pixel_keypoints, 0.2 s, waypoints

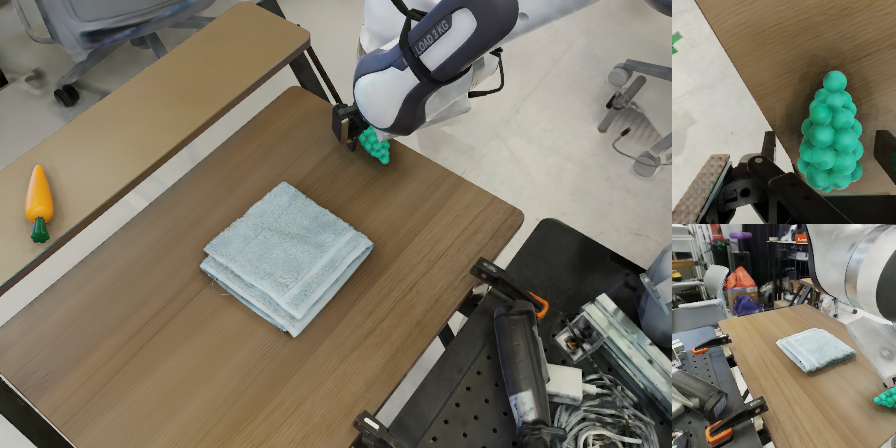R 58 -135 1033, -7 47 88, -90 35 -26, 73. Camera 780, 0 -58 -81

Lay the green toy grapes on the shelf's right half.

R548298499551365494523379505
